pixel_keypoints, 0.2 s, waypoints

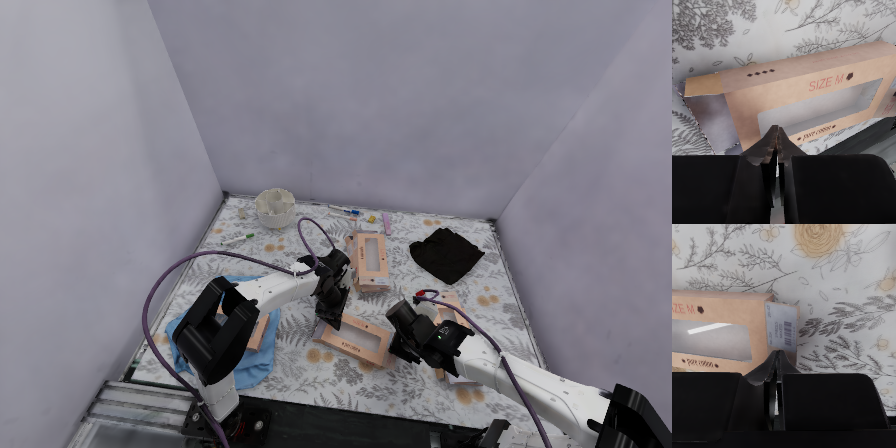R 155 330 715, -9 28 96, 89 46 -5, 0. L 6 286 758, 35 65 68, 87 5 -49, 0. Camera 805, 3 -66 -75

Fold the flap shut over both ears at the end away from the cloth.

R572703529552687523559693524 L485624508502654508496651508
